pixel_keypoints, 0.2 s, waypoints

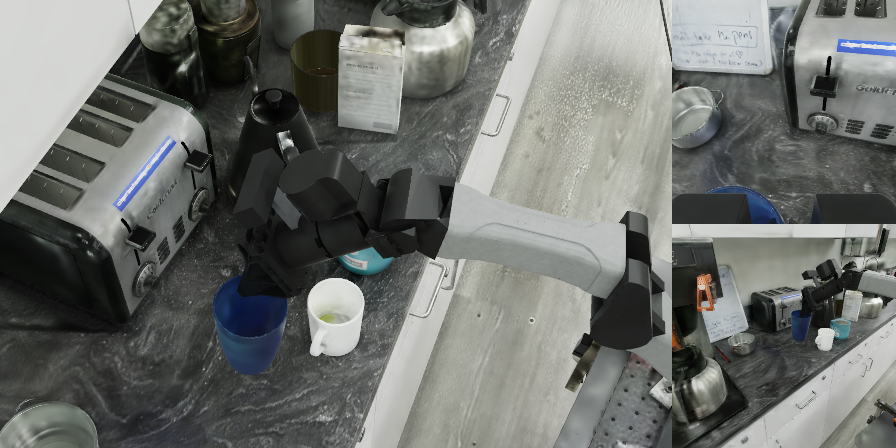R -102 75 1089, -83 26 49, 17 -71 68, 8. Camera 1072, 1 -60 -80

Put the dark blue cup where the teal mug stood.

R527524457435573461439554456
